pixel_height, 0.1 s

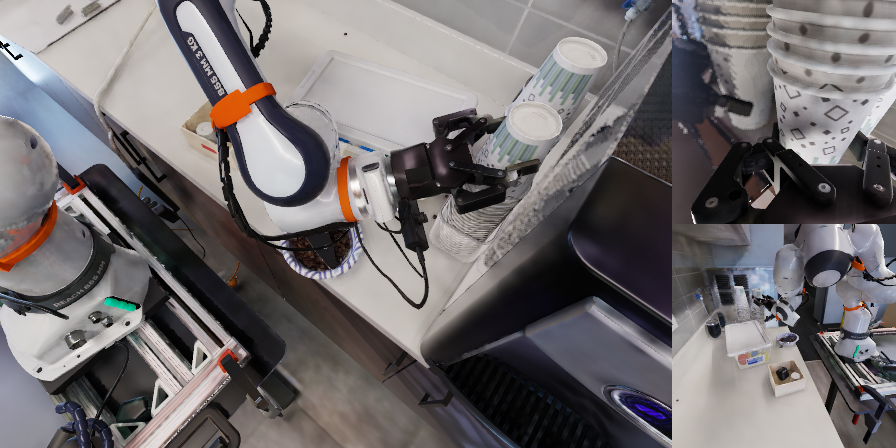R 232 361 298, 94 -32 9, -9 1 100, 70. Camera 636, -1 89 46, 100 1 0

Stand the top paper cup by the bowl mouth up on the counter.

R537118320502501500499
